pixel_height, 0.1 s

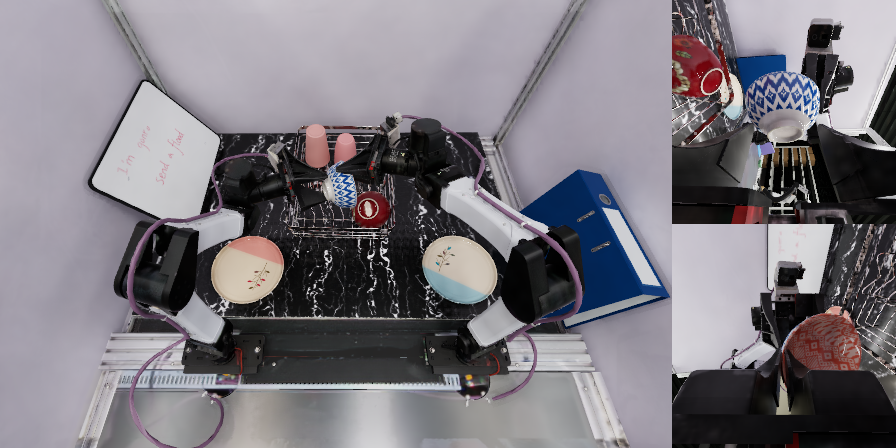R 9 545 469, -93 18 33, 22 97 8, 6. L -41 594 458, 95 -1 32, -1 -100 -2, 86. Camera 854, -1 86 51, 100 1 0

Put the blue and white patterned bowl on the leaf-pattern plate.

R350166309501501499494 L311186251506497511501
